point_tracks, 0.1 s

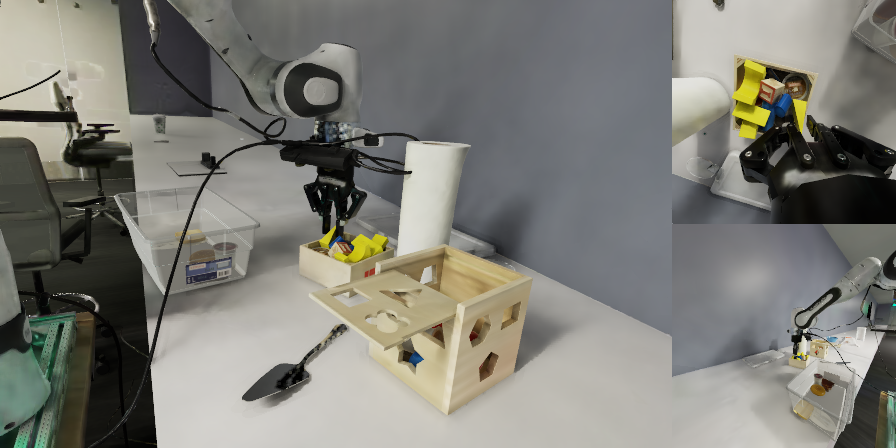R -6 11 855, -5 95 31, -86 -20 48, 27. Camera 359, 5 -95 -31
0: (335.8, 171.3, 0.817)
1: (343.1, 231.8, 0.843)
2: (323.3, 227.1, 0.866)

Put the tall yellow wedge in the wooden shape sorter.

0: (337.0, 172.4, 0.820)
1: (344.6, 232.7, 0.846)
2: (324.5, 227.9, 0.869)
